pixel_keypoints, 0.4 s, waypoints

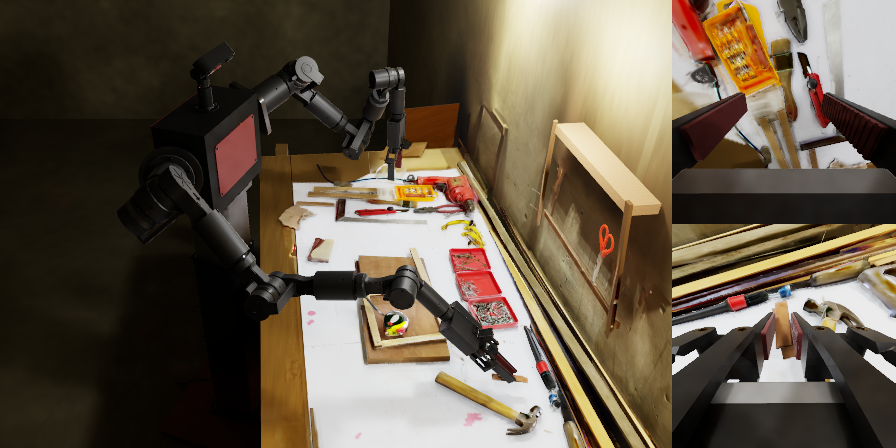R 424 366 1588, 72 67 18, -31 53 -79, 20. L 207 -176 2286, 1 84 54, -34 51 -79, 86. Camera 1265, 0 -83 -56

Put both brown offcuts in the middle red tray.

R642645493677683493676698496
